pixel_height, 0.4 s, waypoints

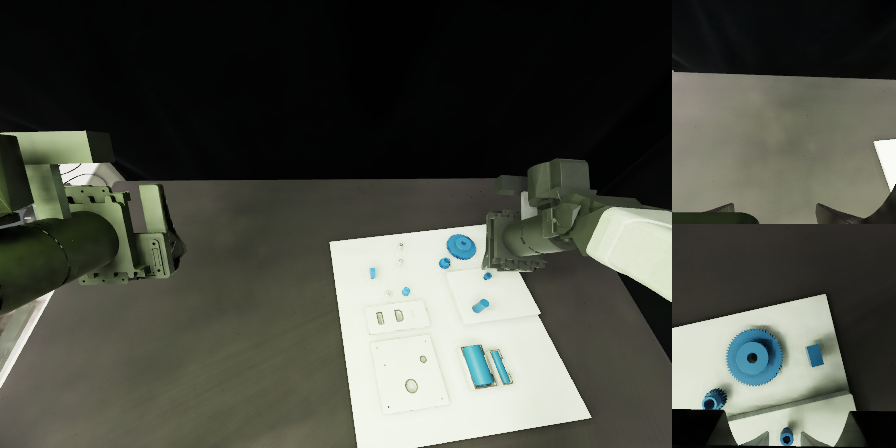R 306 506 240, 4 92 40, 99 0 -10, 27. L -242 330 180, -3 67 74, 100 0 4, 72. Camera 564, 0 83 56, 100 0 0

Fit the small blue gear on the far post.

R488274035497498500502 L152252234500500500500
